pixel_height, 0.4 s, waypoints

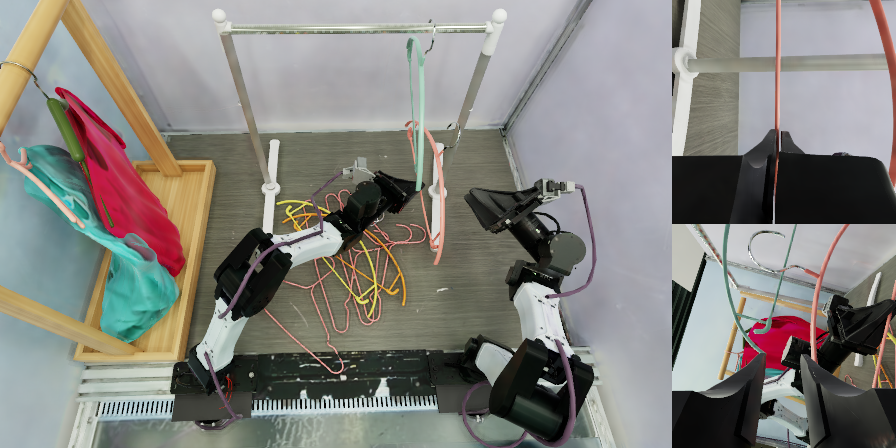R 284 631 393, -60 -19 78, 4 97 26, 34. L 205 756 498, 68 11 73, 13 -99 4, 4. Camera 947, 1 89 46, 100 -1 0

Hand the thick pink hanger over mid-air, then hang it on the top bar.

R476192324502502504499 L428175230508507480496
